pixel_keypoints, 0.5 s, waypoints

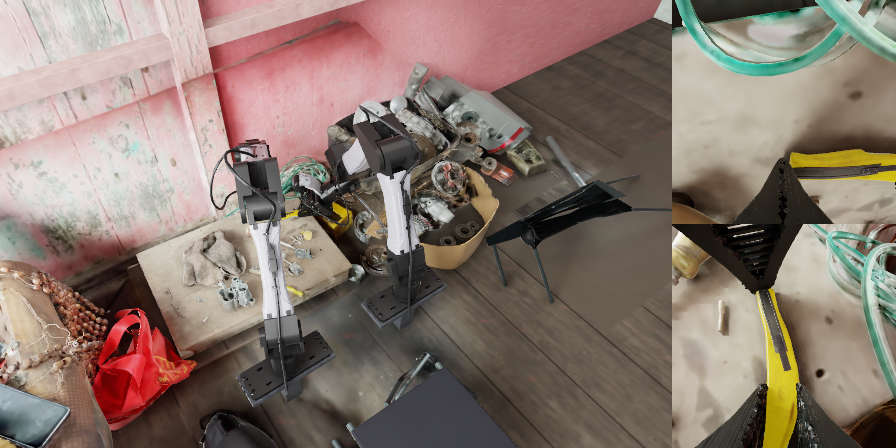R -98 -36 1455, -76 48 44, -7 -73 68, 19. L -186 -18 1437, 10 63 77, 92 -35 16, 0. Camera 1064, 0 -68 -74

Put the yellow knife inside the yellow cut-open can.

R498446492467484497468477488 L418438462432481466425485466
